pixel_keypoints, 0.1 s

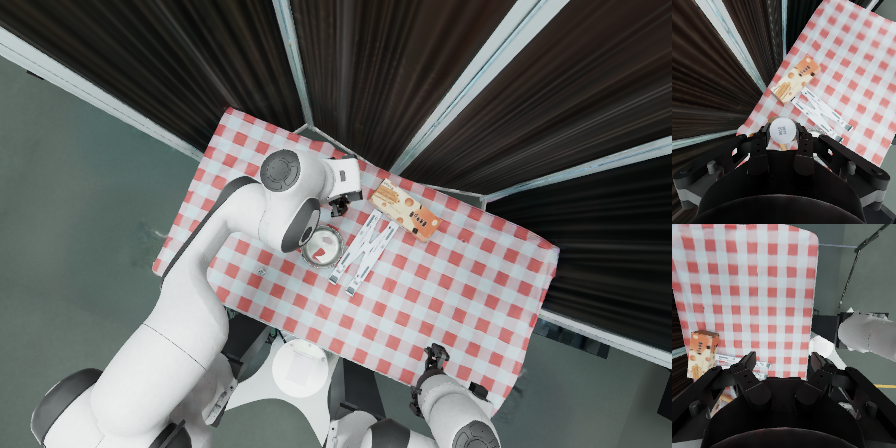R 198 336 812, 1 7 100, -37 93 -6, 85. L 19 -82 862, 33 1 95, 13 99 -5, 38. Camera 1143, 0 -5 -100

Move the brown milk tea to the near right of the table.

L464460499484472500484460497
